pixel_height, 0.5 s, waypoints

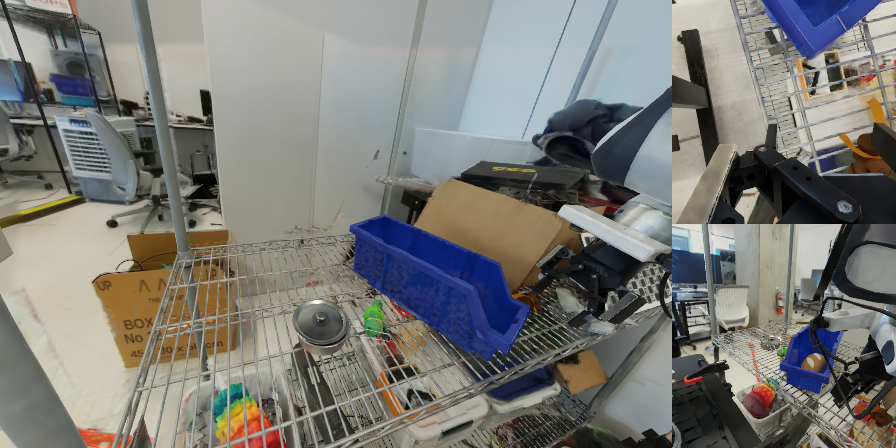R 450 307 375, -37 93 4, -11 -9 99, 76. Camera 372, 4 41 91, 100 -9 0

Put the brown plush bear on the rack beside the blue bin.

R547295068521427470500
